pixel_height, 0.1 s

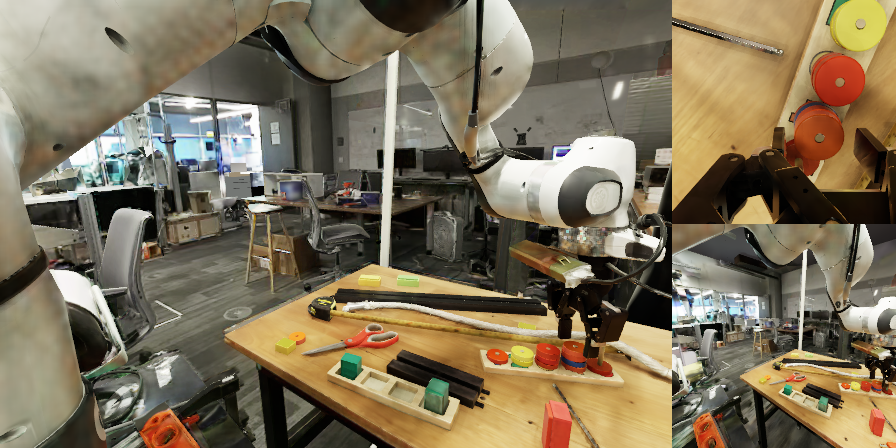R 408 335 520, 0 100 0, -8 0 100, 50. Camera 395, -1 21 98, 100 3 0

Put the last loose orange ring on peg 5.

R578340066500500500499
